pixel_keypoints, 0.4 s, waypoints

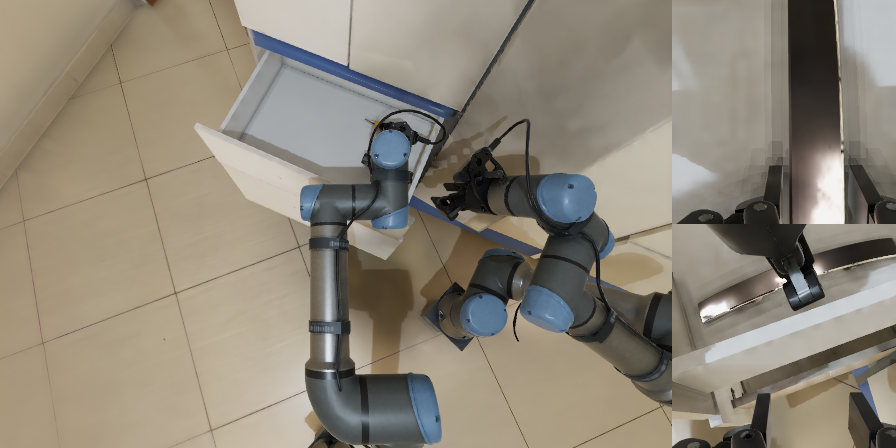R 251 -71 813, -37 -10 92, 69 -69 20, 42. L 141 -145 969, 12 0 99, 91 40 -11, 35. Camera 1269, 0 -26 -97

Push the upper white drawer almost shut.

R644457500598467501613443499 L552404453559420460543411459
